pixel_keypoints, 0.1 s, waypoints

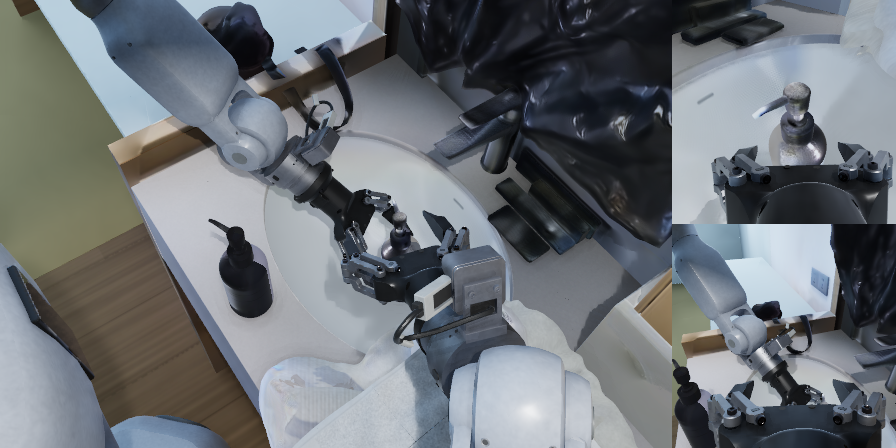R 55 1 719, -25 -47 85, 96 -25 14, 89. L 101 49 1008, 74 60 30, -36 73 -58, 90. Camera 821, 0 -53 -85

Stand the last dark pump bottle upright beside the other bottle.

R590589500501519500598482501 L512480502563578514576526491
